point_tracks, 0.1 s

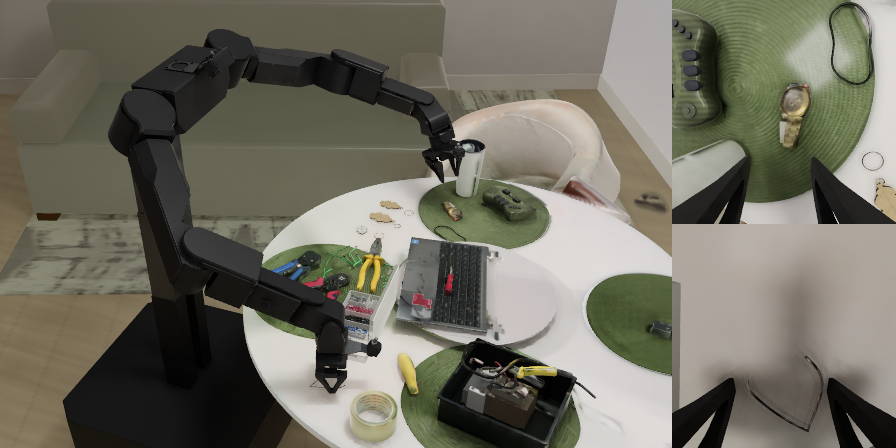R -7 339 1686, 2 82 57, -3 57 -82, 70. L 326 -139 2198, 29 88 37, -87 41 -28, 46. Camera 1244, 0 -83 -56
0: (331.7, 336.9, 1.618)
1: (333.4, 362.4, 1.724)
2: (331.9, 392.2, 1.649)
10: (438.9, 137.4, 2.153)
11: (439.4, 180.3, 2.188)
12: (458.4, 171.3, 2.207)

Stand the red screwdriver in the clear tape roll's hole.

0: (332.1, 335.9, 1.617)
1: (334.3, 361.6, 1.722)
2: (332.8, 391.6, 1.647)
10: (438.9, 137.4, 2.153)
11: (439.2, 180.4, 2.188)
12: (458.6, 171.2, 2.207)
